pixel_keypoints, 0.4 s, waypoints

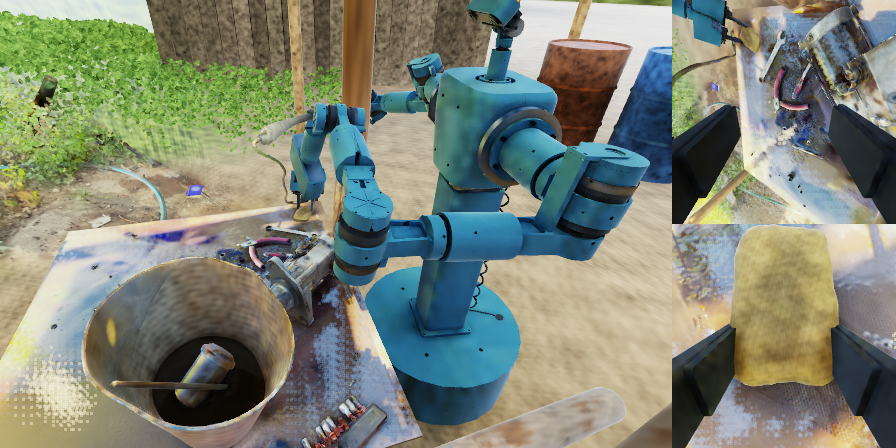R -130 -65 1534, -9 100 0, -98 -9 18, 52. L -97 -97 1008, -21 41 89, 31 89 -33, 60. Camera 835, 0 -83 -56

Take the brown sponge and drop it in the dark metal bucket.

R475429451477470427469472429 L471413500469469498461428501
